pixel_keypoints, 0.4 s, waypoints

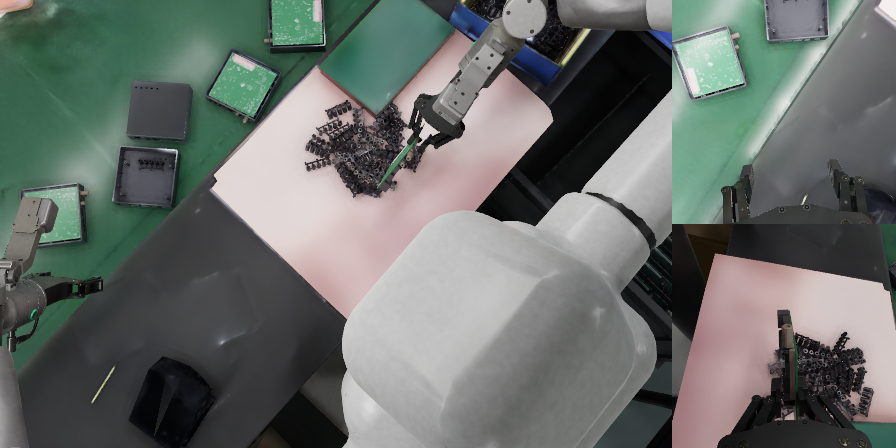R 131 -131 1028, -52 64 57, -80 -60 -6, 14. L -406 85 983, 2 -9 100, 100 8 -1, 72. Camera 1154, 0 -16 -99

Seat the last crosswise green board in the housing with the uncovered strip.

R589297492548385494538374493 L199607500268587500207579500
